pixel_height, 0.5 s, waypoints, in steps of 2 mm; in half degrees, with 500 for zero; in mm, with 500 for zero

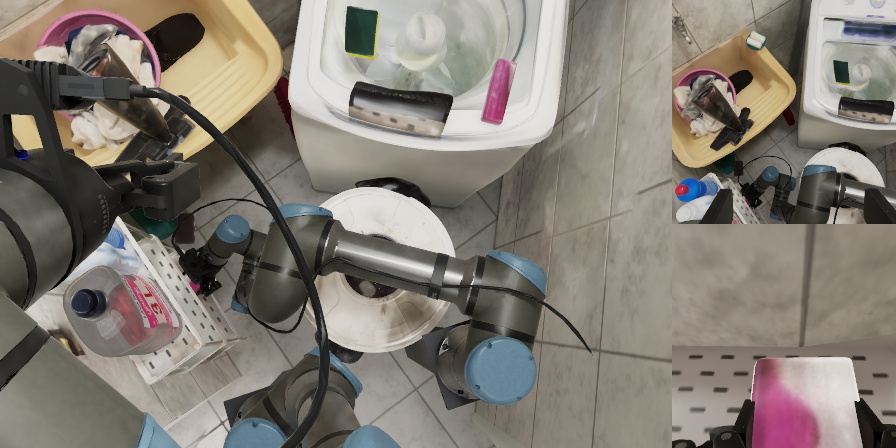R -427 1590 80, -56 71 -44, -61 1 79, 66. L -178 440 125, 1 87 49, 100 0 -4, 87. Camera 1970, 0 99 16, 100 0 0

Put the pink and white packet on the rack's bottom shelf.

R182289188500503507460 L126162765500500500500
